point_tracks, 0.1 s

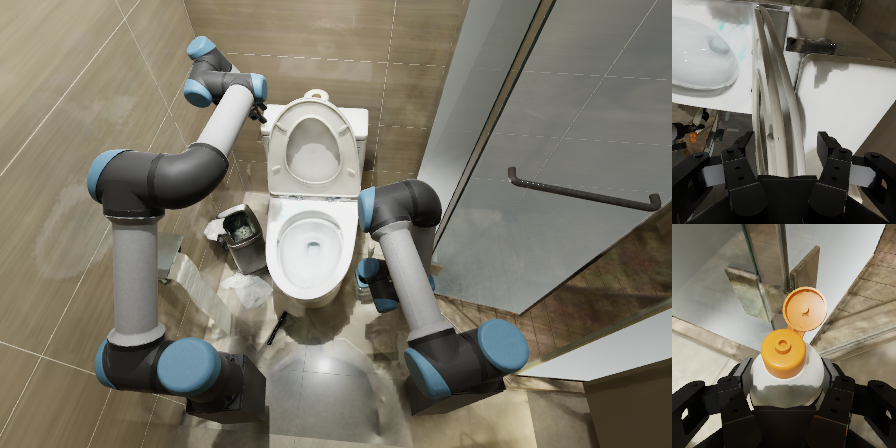R 287 198 1461, 61 15 77, 36 82 -45, 57. L -255 -387 1234, 47 40 79, -10 -87 49, 56. Camera 1641, 0 -55 -84
0: (391.1, 270.4, 1.368)
1: (401.4, 263.8, 1.478)
2: (409.7, 280.2, 1.444)
10: (239.4, 89.1, 1.139)
11: (262.9, 105.5, 1.252)
12: (262.9, 121.0, 1.215)

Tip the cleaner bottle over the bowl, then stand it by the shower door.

0: (392.0, 273.0, 1.391)
1: (404.6, 271.1, 1.491)
2: (408.7, 279.0, 1.472)
